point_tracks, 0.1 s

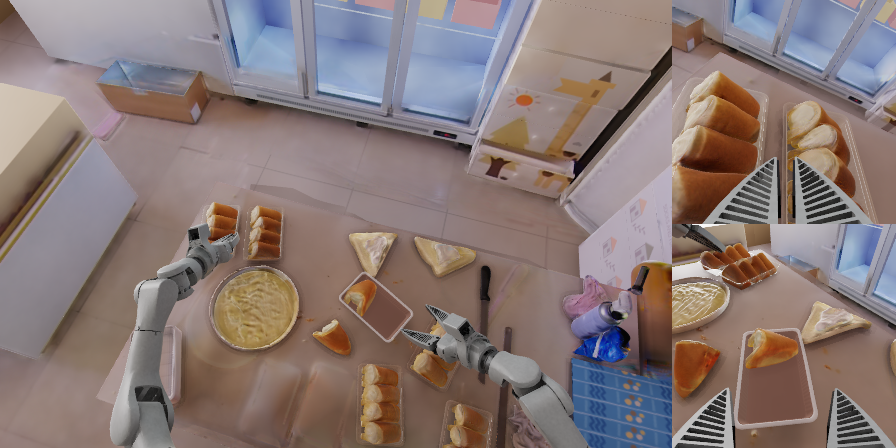R 227 269 1162, -52 -19 83, 75 -57 34, 91. L -331 41 1349, 21 -30 93, 95 -18 -26, 12. Camera 1294, 0 -49 -87
0: (449.7, 338.4, 1.062)
1: (403.7, 333.6, 1.143)
2: (430.7, 307.8, 1.181)
10: (216.2, 249.9, 1.237)
11: (238.2, 236.0, 1.345)
12: (229.3, 237.7, 1.353)

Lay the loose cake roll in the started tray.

0: (424.1, 341.5, 1.061)
1: (381.0, 338.0, 1.146)
2: (409.4, 311.8, 1.182)
10: (216.2, 249.9, 1.236)
11: (238.5, 236.0, 1.344)
12: (229.3, 237.8, 1.353)
